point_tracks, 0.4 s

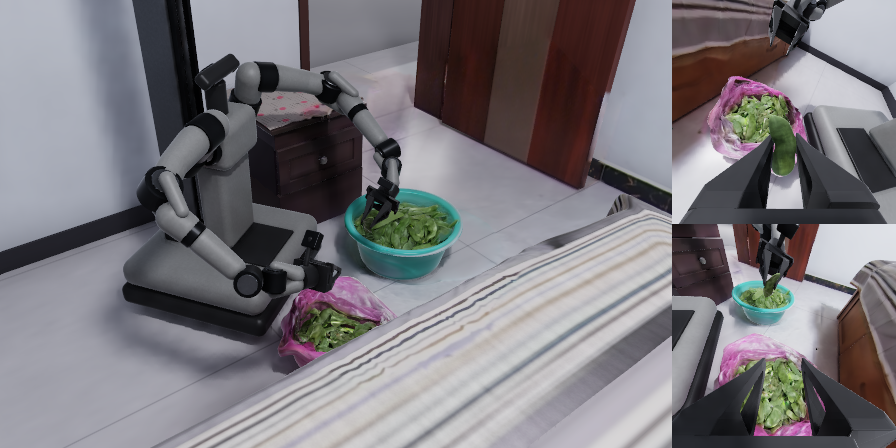R -13 115 1562, 56 -10 82, 82 17 -54, 43. L 89 -5 1750, -52 77 -36, -85 -48 20, 26. Camera 1346, 0 -83 -56
0: (301.9, 277.8, 1.463)
1: (320.6, 267.1, 1.579)
2: (341.2, 272.4, 1.545)
10: (388.6, 190.4, 1.794)
11: (360.5, 218.4, 1.755)
12: (374.6, 226.3, 1.746)

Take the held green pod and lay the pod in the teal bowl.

0: (301.9, 277.1, 1.462)
1: (321.1, 267.8, 1.578)
2: (341.6, 272.9, 1.543)
10: (393.7, 173.9, 1.866)
11: (371.1, 207.2, 1.856)
12: (384.5, 212.7, 1.848)
